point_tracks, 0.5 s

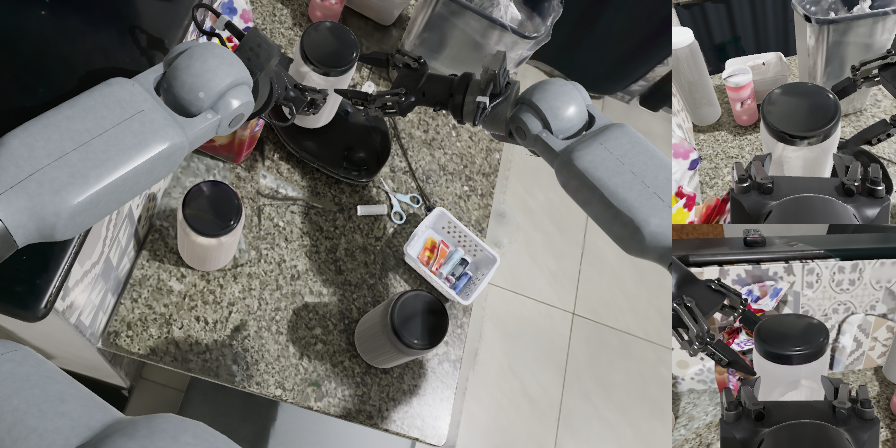R 20 -228 928, -89 -26 37, 41 -82 40, 71. L -42 -221 911, 35 -30 89, 73 68 -6, 71. Camera 985, 24 -33 -91
0: (422.9, 88.8, 0.884)
1: (336.9, 96.7, 0.910)
2: (360.5, 54.0, 0.947)
10: (272.5, 84.5, 0.804)
11: (330.1, 97.0, 0.908)
12: (285.9, 57.2, 0.913)

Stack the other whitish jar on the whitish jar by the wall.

0: (417.7, 90.6, 0.859)
1: (329.2, 99.8, 0.882)
2: (351.3, 55.6, 0.918)
10: (282.2, 87.4, 0.785)
11: (342.2, 99.8, 0.886)
12: (298.5, 59.3, 0.894)
